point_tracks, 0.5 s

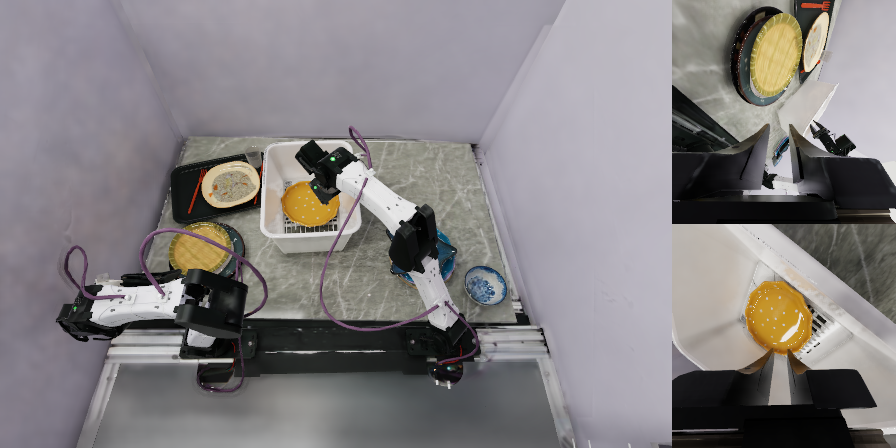R -40 -90 986, 5 3 100, 58 81 -5, 22. L -407 136 829, 5 -36 93, 6 -93 -37, 32. Camera 959, 3 -51 -86
0: (318.5, 188.5, 0.866)
1: (318.4, 188.3, 0.987)
2: (326.5, 199.5, 0.984)
10: (146.5, 306.4, 0.718)
11: (173.2, 269.0, 0.820)
12: (175.6, 286.9, 0.839)

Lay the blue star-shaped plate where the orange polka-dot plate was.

0: (320.6, 195.6, 0.885)
1: (324.5, 199.0, 1.006)
2: (331.1, 207.1, 1.000)
10: (146.5, 306.4, 0.718)
11: (173.2, 269.1, 0.820)
12: (175.5, 286.7, 0.839)
